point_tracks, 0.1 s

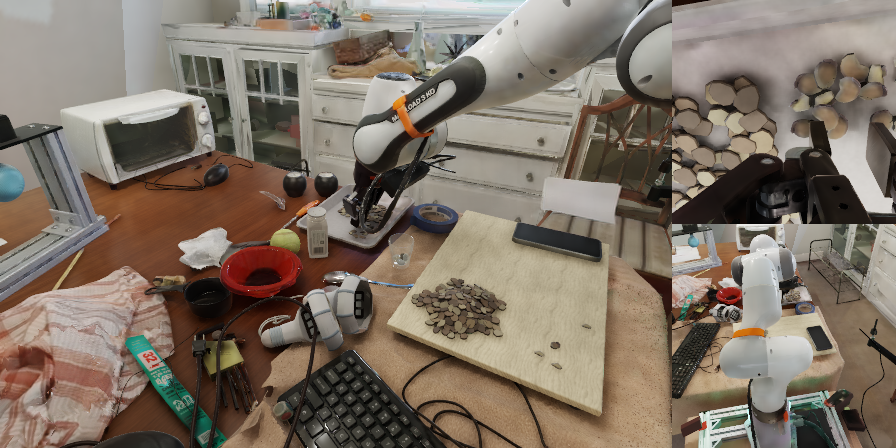R 56 -12 947, -15 76 63, -66 40 -63, 27. Camera 501, 0 -86 -51
0: (369.4, 177.2, 0.871)
1: (365.4, 215.2, 0.962)
2: (353.1, 222.9, 0.932)

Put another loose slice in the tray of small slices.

0: (369.8, 175.5, 0.868)
1: (365.7, 213.6, 0.959)
2: (353.4, 221.2, 0.930)
